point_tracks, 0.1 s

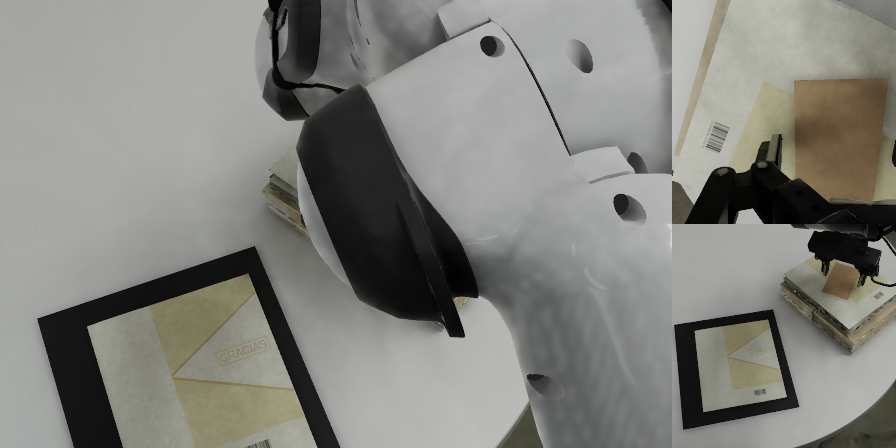R 68 -61 1152, 0 55 84, -96 -22 15, 80. Camera 1032, 0 -55 -84
0: (408.1, 88.8, 1.052)
1: (449.6, 175.0, 1.145)
2: (355.4, 154.0, 1.160)

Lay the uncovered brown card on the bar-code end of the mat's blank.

0: (408.4, 88.7, 1.064)
1: (449.2, 173.3, 1.158)
2: (355.4, 154.8, 1.171)
